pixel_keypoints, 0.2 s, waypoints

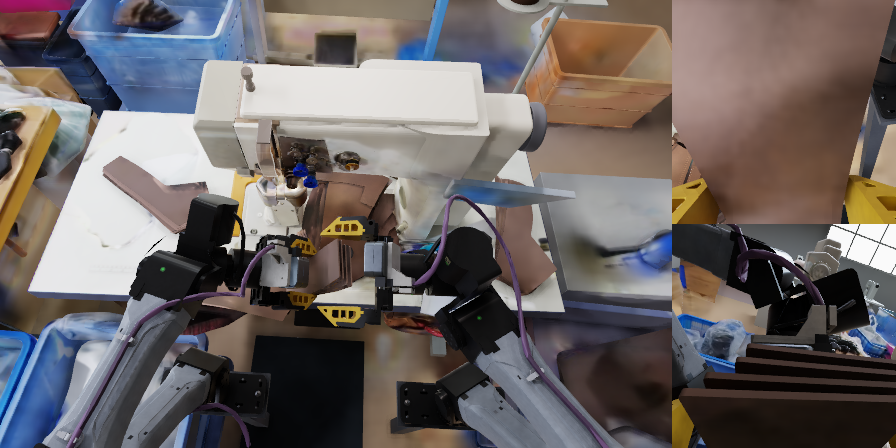R -12 65 573, -100 -5 -2, 4 -98 19, 93. L -41 83 666, 88 15 44, -4 97 -24, 59. Camera 864, 2 -49 -87

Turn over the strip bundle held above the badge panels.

R577575498491603506492536491 L402565500474603503476549496
